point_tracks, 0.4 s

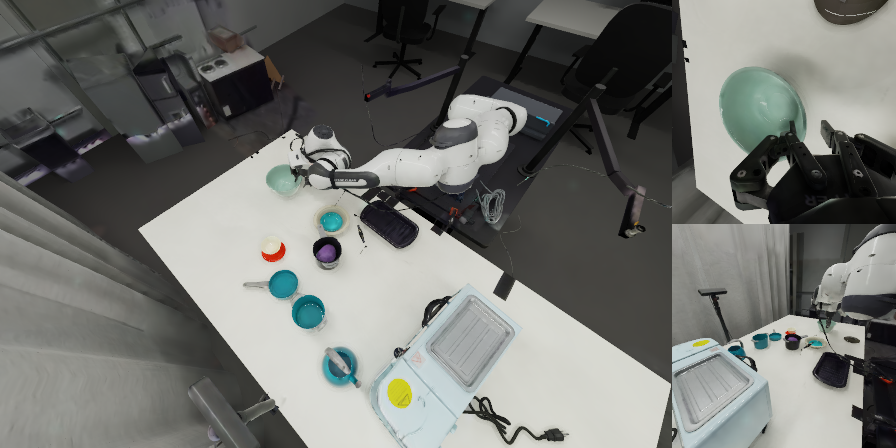R -158 -186 1167, -33 35 87, 84 53 10, 40. Camera 990, -1 -53 -85
0: (307.1, 167.9, 1.062)
1: (295.0, 178.7, 1.164)
2: (306.4, 186.0, 1.170)

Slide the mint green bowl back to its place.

0: (305.6, 170.2, 1.077)
1: (293.4, 180.3, 1.178)
2: (304.5, 187.7, 1.185)
